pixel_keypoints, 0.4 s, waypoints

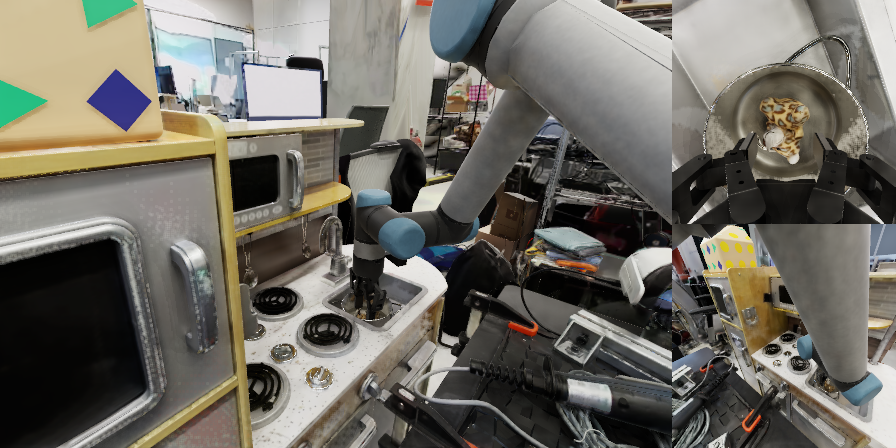R 72 213 835, -4 93 35, 43 34 -84, 51. Camera 478, 4 -93 -36

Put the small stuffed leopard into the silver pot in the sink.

R535511459520565477542595443
